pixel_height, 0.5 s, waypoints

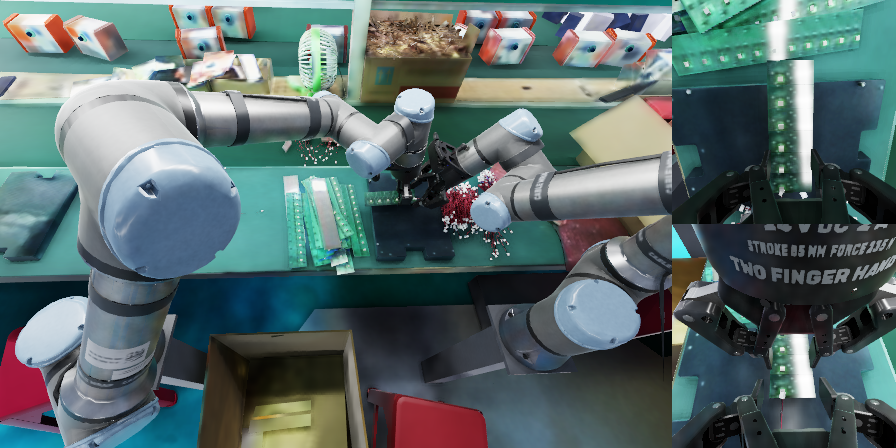R 240 635 515, -53 85 6, 0 -7 100, 62. L 205 636 516, 14 99 8, 0 -8 100, 46. Camera 731, 3 84 55, 100 -3 0

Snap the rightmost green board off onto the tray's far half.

R413196095500500500459 L401195094500501499460
